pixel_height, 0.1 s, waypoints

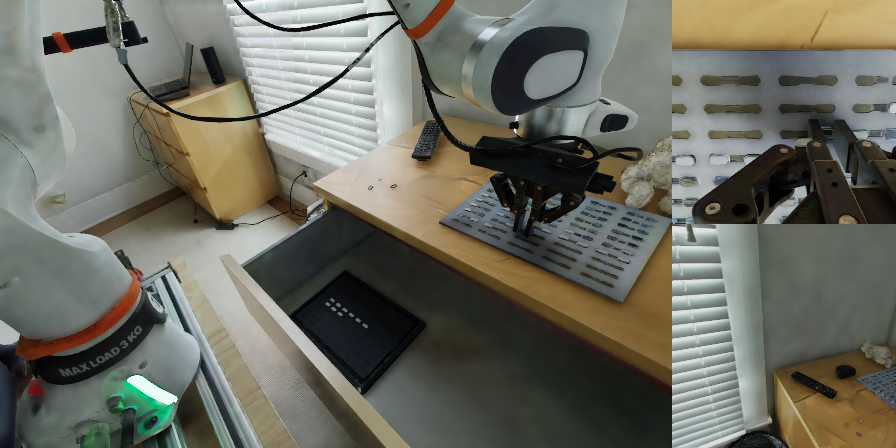R 259 388 435, -1 100 0, -65 -1 76, 14. Camera 407, -10 60 79, 99 16 0

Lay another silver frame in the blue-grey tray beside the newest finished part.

R526225020499499500490
